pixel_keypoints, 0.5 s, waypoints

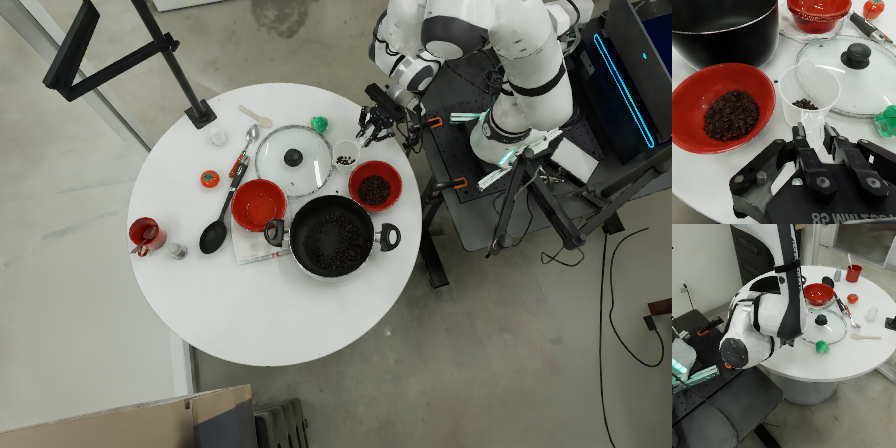R 80 -252 1480, -57 66 48, -66 -72 21, 26. Camera 1430, 0 -27 -96

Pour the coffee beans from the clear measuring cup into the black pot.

R557320467534370470530363467
